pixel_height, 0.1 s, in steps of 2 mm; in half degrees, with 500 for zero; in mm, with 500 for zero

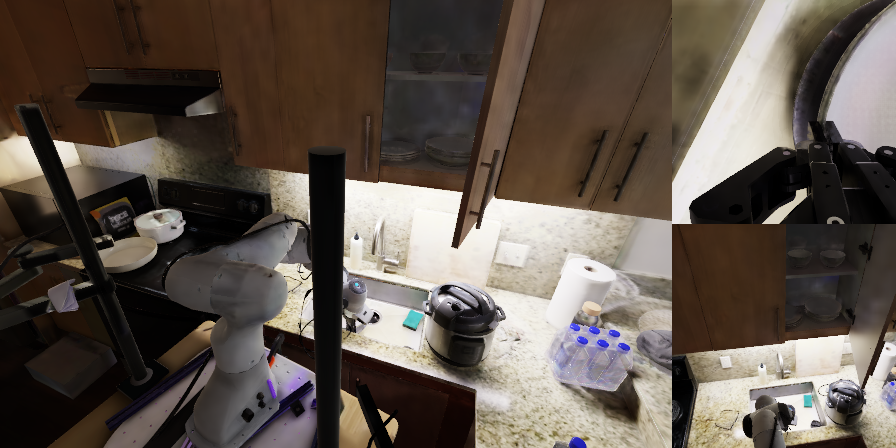R 59 1110 1051, -6 95 30, -16 -31 94, 6. Camera 1182, 0 48 88, 100 0 0

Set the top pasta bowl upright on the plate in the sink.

R349328032500501499494
